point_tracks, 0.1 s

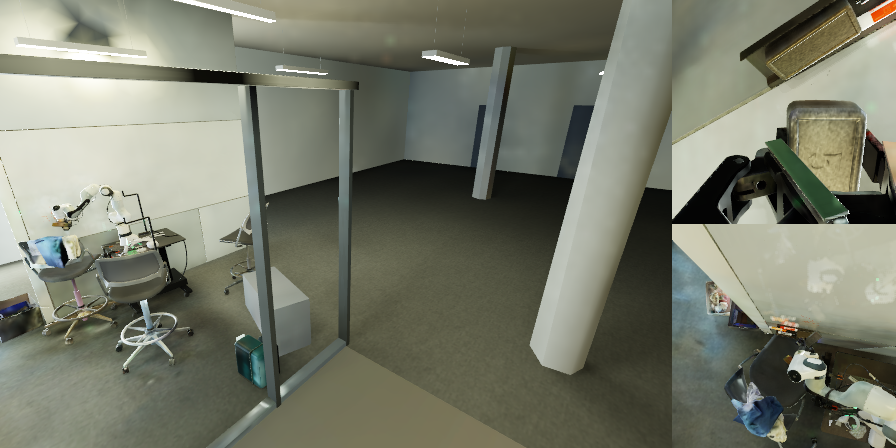R -2981 41 3597, -30 59 75, -94 -4 -35, 50. Camera 1611, 0 -94 -35
0: (63.0, 221.2, 3.507)
1: (70.4, 227.8, 3.609)
2: (62.6, 227.6, 3.584)

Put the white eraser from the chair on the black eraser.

0: (61.8, 221.5, 3.515)
1: (67.2, 229.7, 3.596)
2: (64.1, 229.4, 3.591)
